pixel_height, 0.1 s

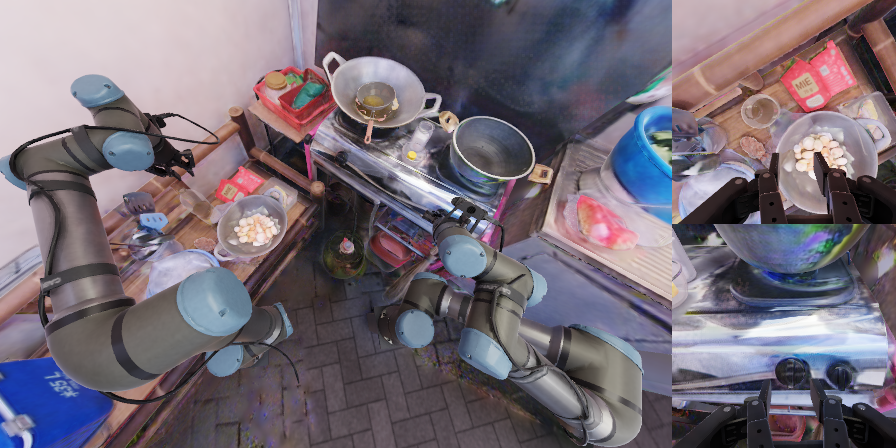R 379 603 281, 39 69 61, 84 1 -55, 44. L -483 621 431, -4 100 8, 89 0 45, 38. Camera 984, 5 92 39, 100 -5 0

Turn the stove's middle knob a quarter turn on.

R443217369500500499470 L185175363500500500501
